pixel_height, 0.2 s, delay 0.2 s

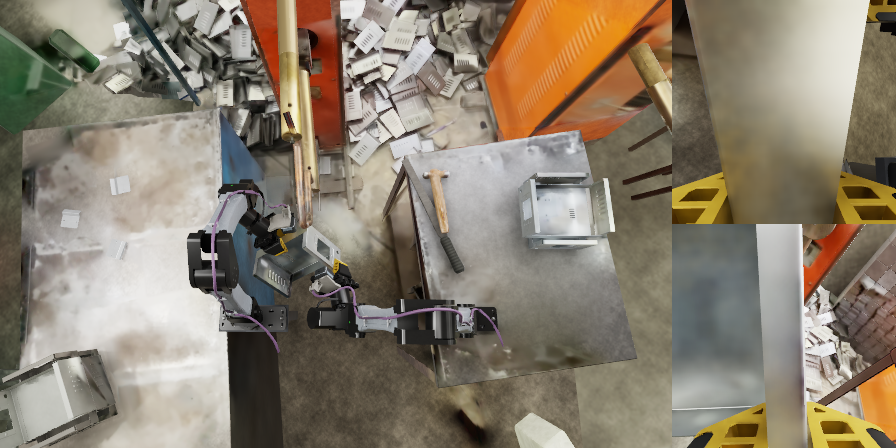R -69 1196 135, -18 29 94, 82 -48 31, 11. L -217 1197 192, 59 70 -41, 2 -52 -85, 34. Camera 1257, -5 98 21, 100 5 0

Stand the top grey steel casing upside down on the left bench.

R334263061500500501539 L285245061499500500466
